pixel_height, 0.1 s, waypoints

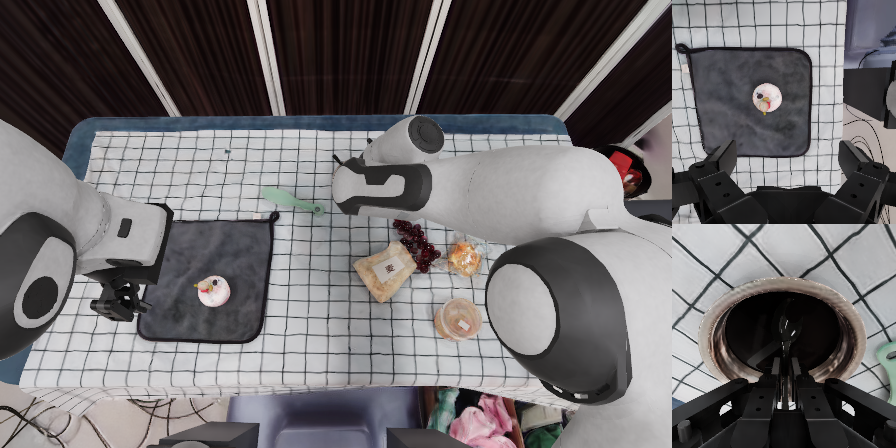R 53 791 469, -31 91 29, -69 0 -72, 8. L -274 533 142, 0 100 -2, -4 -2 -100, 85. Camera 842, 1 92 39, 100 -1 0

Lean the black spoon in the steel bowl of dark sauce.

R354175047500499501492
